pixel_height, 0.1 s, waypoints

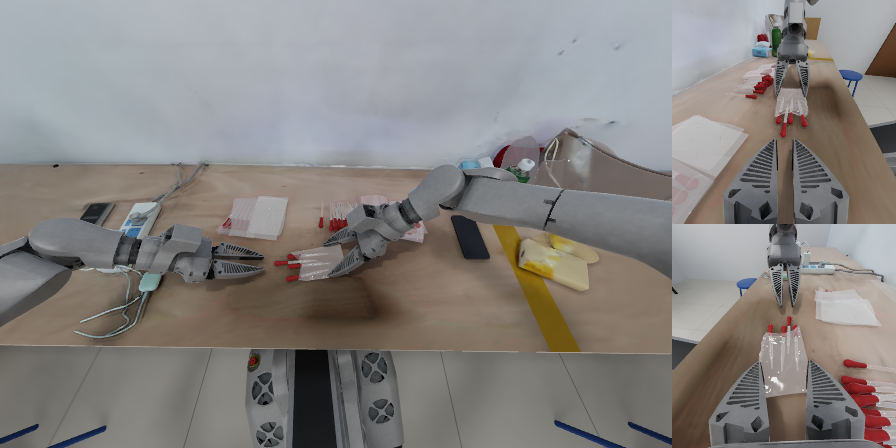R -26 546 248, -71 69 -12, -16 0 99, 81. L -217 530 230, 77 62 16, 21 -1 -98, 27. Base. Camera 566, -2 83 55, 100 2 0

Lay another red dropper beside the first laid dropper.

R330259020500500500497 L258262038499500500501 B500500500
